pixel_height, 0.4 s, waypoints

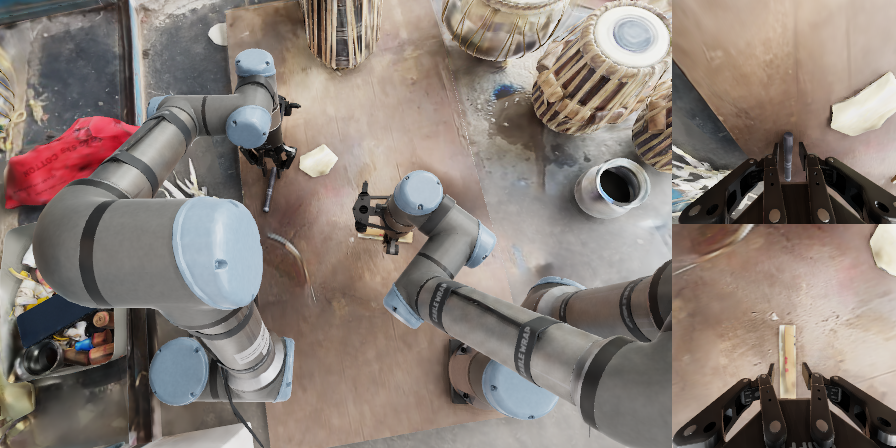R 98 945 229, -8 100 1, 11 0 99, 47. L -191 944 390, -5 94 -34, 99 0 -15, 34. Camera 968, -3 97 26, 100 3 0

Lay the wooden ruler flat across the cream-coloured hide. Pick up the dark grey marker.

R387234014500500500501 L273174013500500500501
